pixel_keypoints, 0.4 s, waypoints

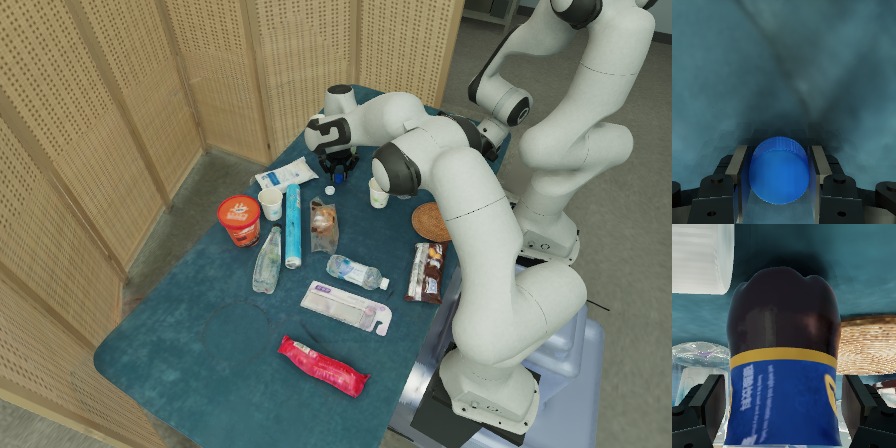R 365 -150 1322, -66 74 13, 60 62 -50, 58. L 9 -164 1390, 0 63 77, 99 -12 10, 28. Camera 997, 0 -63 -78

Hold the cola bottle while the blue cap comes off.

R639387500601416505626444494 L503367468518409471488414469
